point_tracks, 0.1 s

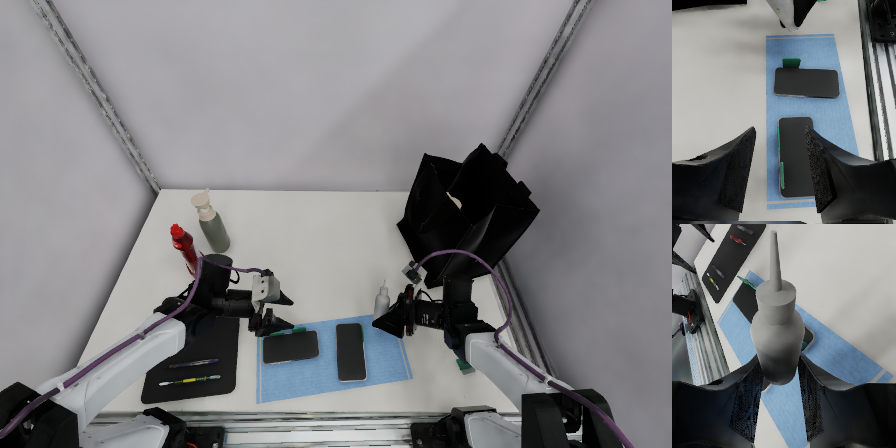R 106 227 763, -89 -7 46, 46 -16 87, 34. L -106 203 719, 93 15 35, 11 78 -62, 49. Camera 842, 2 -62 -79
0: (430.8, 329.4, 0.708)
1: (376.0, 323.0, 0.739)
2: (383.6, 313.6, 0.786)
10: (234.8, 310.5, 0.678)
11: (289.8, 328.0, 0.698)
12: (289.1, 299.1, 0.741)

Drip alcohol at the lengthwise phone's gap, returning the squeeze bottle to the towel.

0: (432.2, 325.7, 0.735)
1: (380.8, 315.9, 0.769)
2: (383.0, 310.3, 0.785)
10: (234.8, 310.4, 0.677)
11: (289.8, 328.0, 0.698)
12: (289.1, 298.9, 0.741)
